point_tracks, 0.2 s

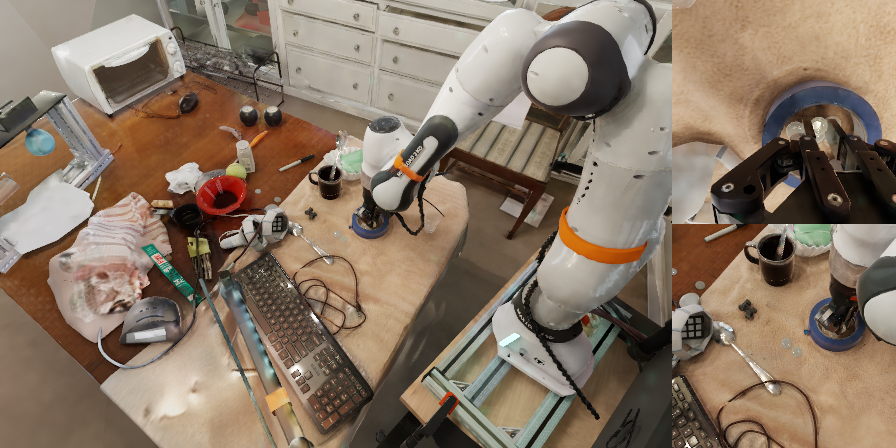R 106 -7 1085, 0 61 79, -75 53 -40, 16. Camera 888, 0 -61 -80
0: (375.9, 193.5, 0.990)
1: (377.1, 218.3, 1.092)
2: (368.2, 224.8, 1.078)

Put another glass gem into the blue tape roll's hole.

0: (376.0, 193.5, 0.990)
1: (375.6, 219.4, 1.090)
2: (369.7, 223.7, 1.080)
